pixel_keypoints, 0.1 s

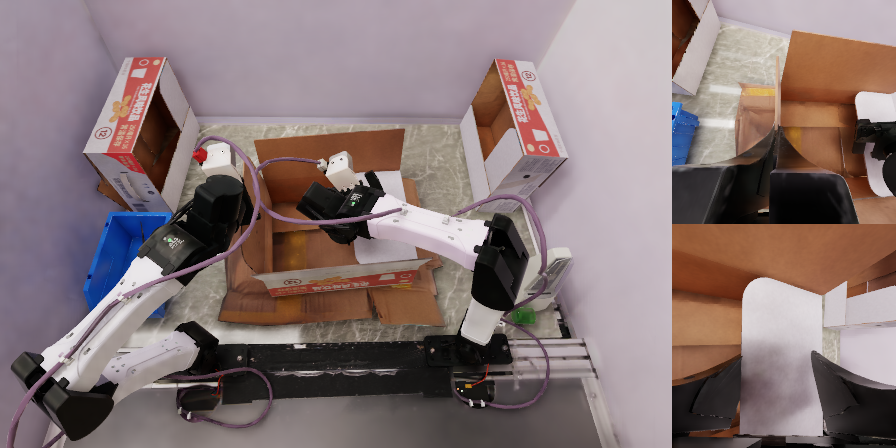R 73 -47 894, 26 -46 85, 84 -32 -43, 83. L -186 -55 794, 1 -57 82, 98 -15 -12, 2. Camera 943, 4 -50 -86

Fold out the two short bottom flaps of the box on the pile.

R544482426533457432570436442 L396511500413458500406461499
